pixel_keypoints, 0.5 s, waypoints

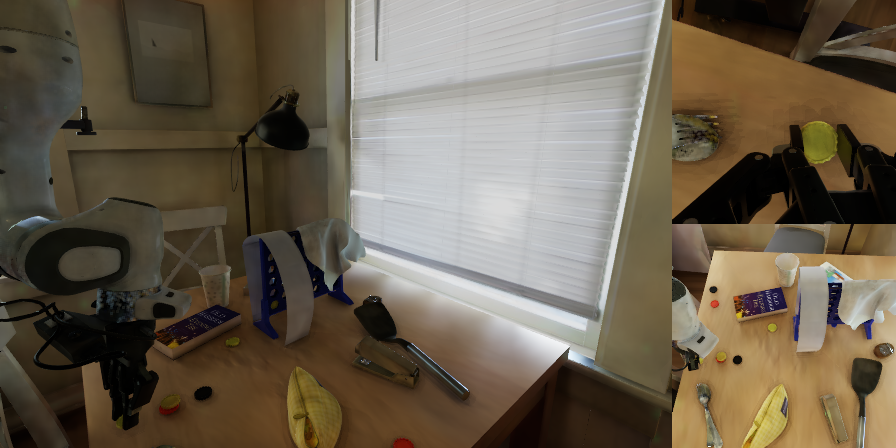R -340 308 542, -9 99 7, -84 -11 53, 31. Camera 461, -1 -97 -23

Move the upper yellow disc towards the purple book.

R288590662289685678283680645
